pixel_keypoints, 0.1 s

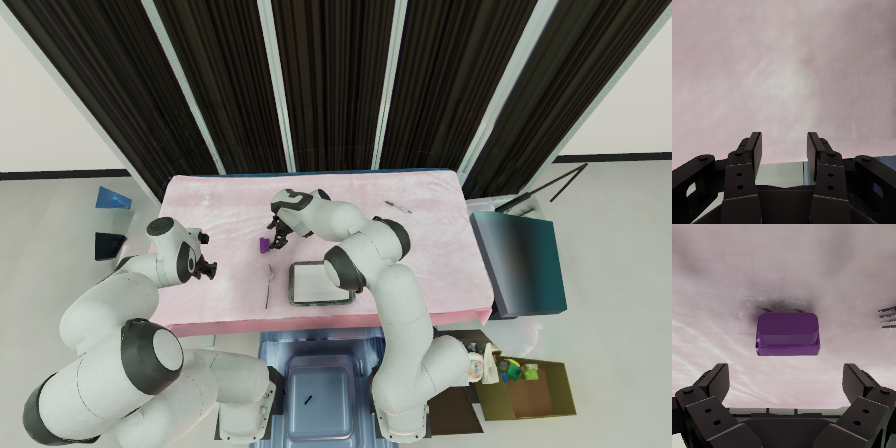R -268 54 1310, -70 46 55, 14 84 -53, 85. L -455 177 1117, 0 53 85, 100 2 -1, 36. Camera 1213, 0 -53 -85

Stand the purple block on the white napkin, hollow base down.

R450503510432506510432539510 L356554500376577500362576500
